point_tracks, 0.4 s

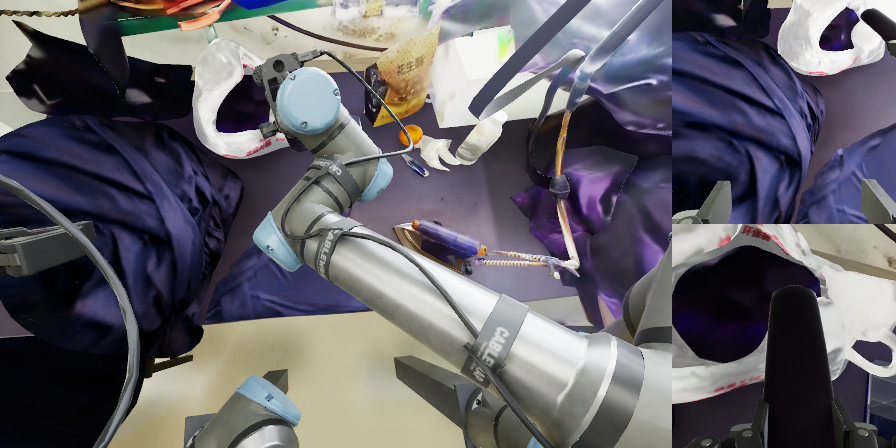R -100 -227 641, -22 -27 94, 91 -40 10, 45. L -313 10 311, -9 -21 97, 99 -7 8, 88. Camera 745, 4 -32 -95
0: (295.6, 118.0, 0.528)
1: (277.5, 127.6, 0.638)
2: (304.4, 117.0, 0.644)
10: (-110.3, 274.9, 0.194)
11: (99.9, 229.5, 0.315)
12: (-6.7, 236.7, 0.307)

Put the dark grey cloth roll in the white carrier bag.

0: (271.6, 99.8, 0.613)
1: (257.9, 110.7, 0.717)
2: (266.2, 106.3, 0.723)
